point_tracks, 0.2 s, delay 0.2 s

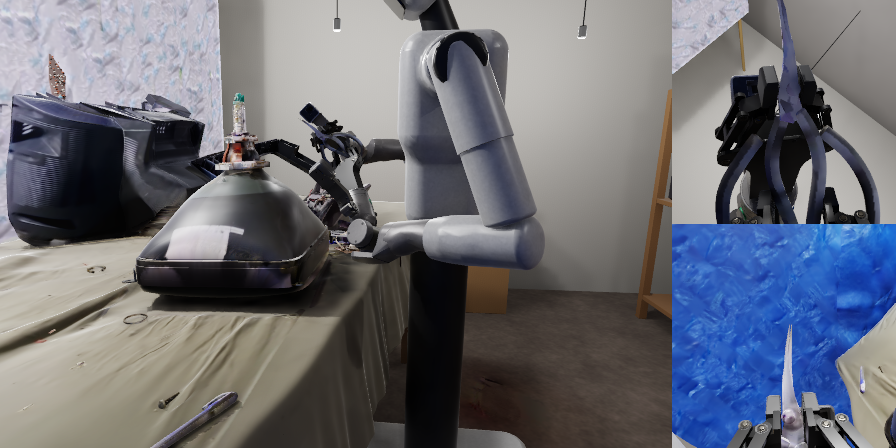R -43 -217 1070, -36 3 -93, -70 66 29, 14. L 14 -179 1108, -22 -81 54, 71 -51 -48, 32. Camera 359, 0 -98 -21
0: (336.3, 140.1, 1.181)
1: (322.9, 127.4, 1.065)
2: (313.0, 137.8, 1.075)
10: (353.2, 188.8, 1.044)
11: (349.2, 144.9, 1.096)
12: (334.1, 157.3, 1.121)

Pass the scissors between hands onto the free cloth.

0: (336.2, 140.4, 1.183)
1: (325.4, 125.0, 1.064)
2: (310.3, 140.9, 1.079)
10: (353.2, 188.8, 1.044)
11: (344.5, 148.7, 1.103)
12: (338.7, 153.5, 1.113)
